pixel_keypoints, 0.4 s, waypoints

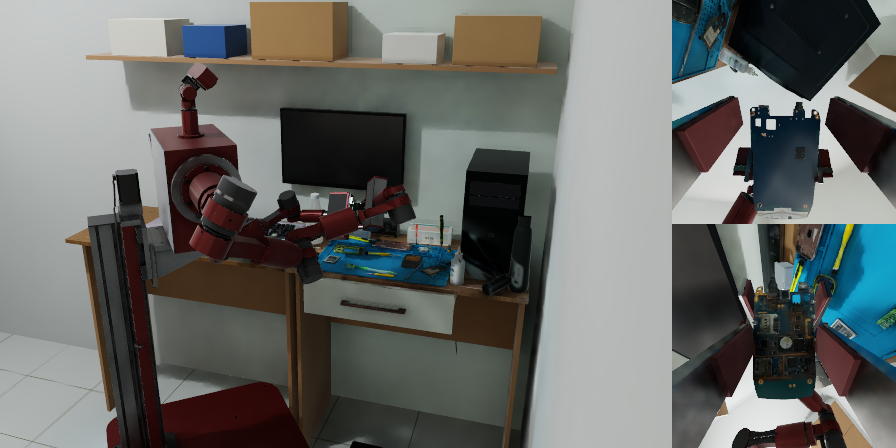R 94 -40 2012, -26 19 95, -10 97 -22, 51. L 110 -26 2063, 91 1 -42, 12 -96 24, 68. Camera 848, 0 -94 -34

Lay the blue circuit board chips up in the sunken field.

R540470500529468499527495500 L498488503531472503529505504
